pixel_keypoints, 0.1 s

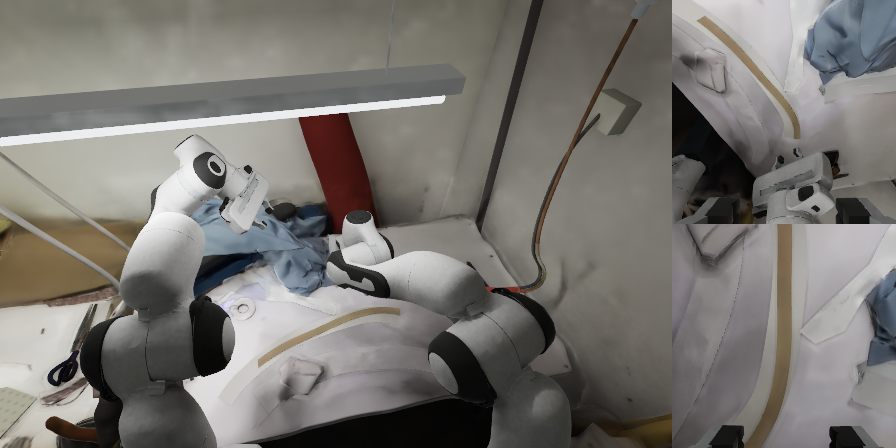R 62 179 1108, 0 70 71, -45 -63 63, 42. L -201 -19 963, 60 63 49, 16 -70 70, 49. Camera 1148, 0 -70 -71

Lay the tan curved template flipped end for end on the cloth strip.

R521546495524594492514570498 L399447500434477503426505497
